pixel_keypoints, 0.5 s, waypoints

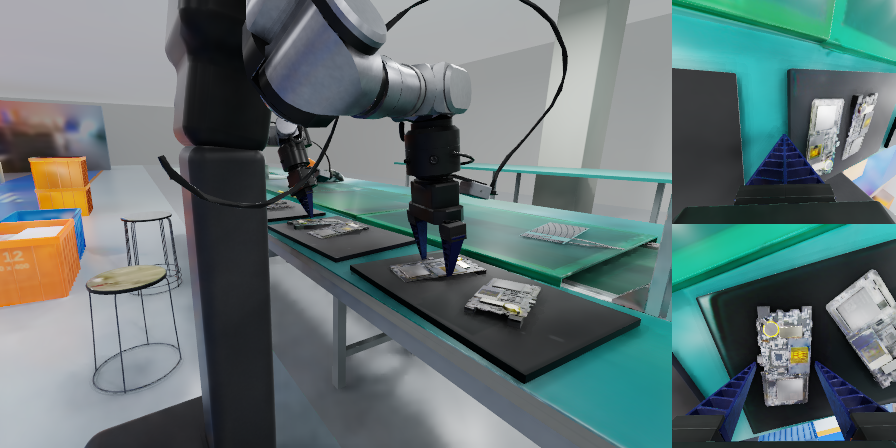R 182 69 603, 17 95 26, 24 22 -95, 86. L -77 -28 1046, 34 94 -3, 53 -22 -82, 0. Camera 232, 0 -97 -23

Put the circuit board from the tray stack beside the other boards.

R593469502586550498615579507 L463435500477487500474490500
